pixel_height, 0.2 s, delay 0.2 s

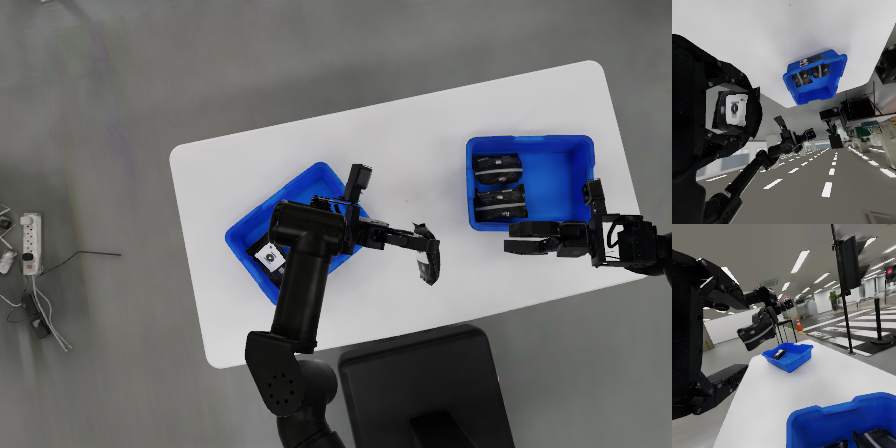R 336 957 39, -97 25 3, 23 94 -26, 97. L 190 968 31, 93 34 -14, 30 -93 -21, 66. Camera 1233, 0 100 7, 100 0 0

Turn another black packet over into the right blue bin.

R500250299509478515505 L450242291481473482483
